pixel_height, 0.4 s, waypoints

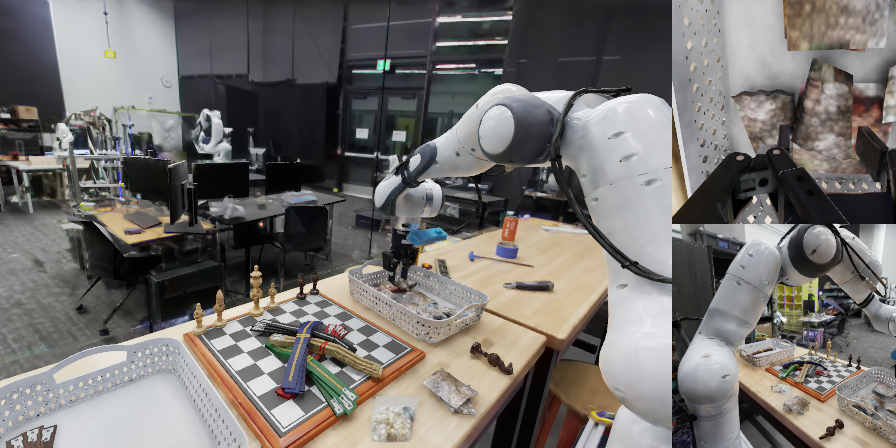R 218 397 941, -1 100 0, -80 -1 -60, 49. Camera 443, 1 24 97, 100 -6 0

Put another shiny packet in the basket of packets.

R399274060500500500499
